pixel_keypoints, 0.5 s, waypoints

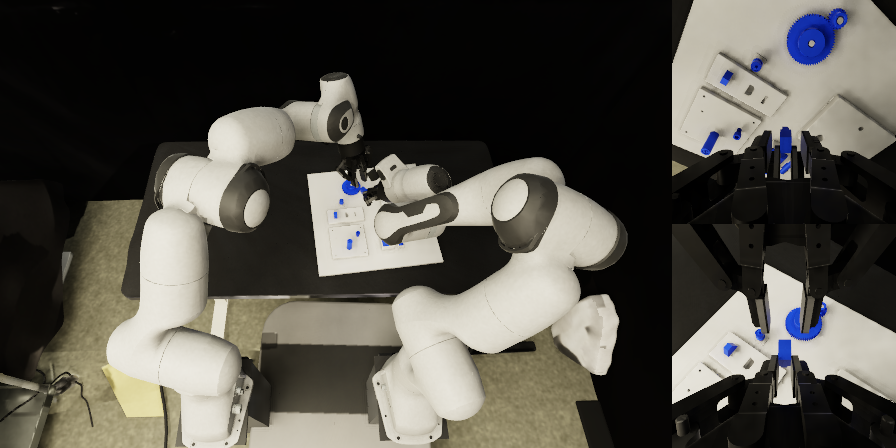R 102 -94 1231, -41 2 91, 74 -58 35, 11. L 70 -137 1228, 23 69 69, 74 -58 34, 27. Camera 1140, 1 -50 -86

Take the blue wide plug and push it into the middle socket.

R554448500531457502536451498 L517395513528436511520447514
